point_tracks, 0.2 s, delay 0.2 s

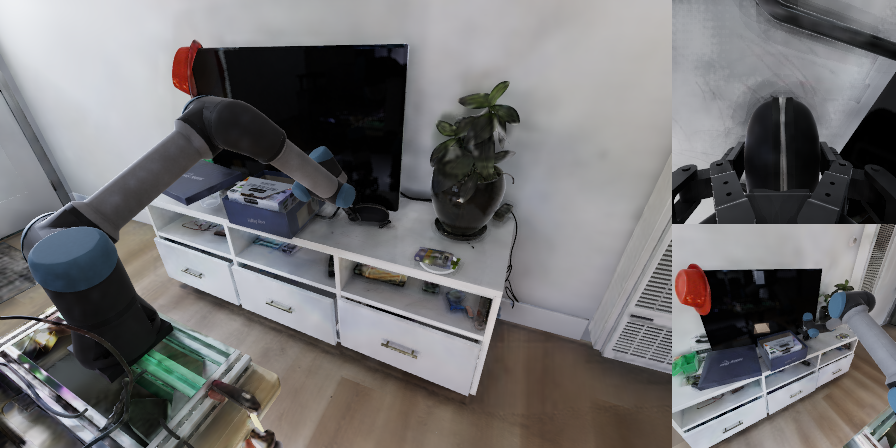R 88 -48 1327, 50 66 55, 16 -70 70, 61. Camera 698, -6 -85 -52
0: (343.4, 189.9, 1.260)
1: (357.3, 219.0, 1.298)
2: (359.6, 205.0, 1.355)

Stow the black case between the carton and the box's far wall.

0: (342.5, 182.9, 1.237)
1: (355.8, 210.5, 1.285)
2: (357.9, 203.7, 1.314)
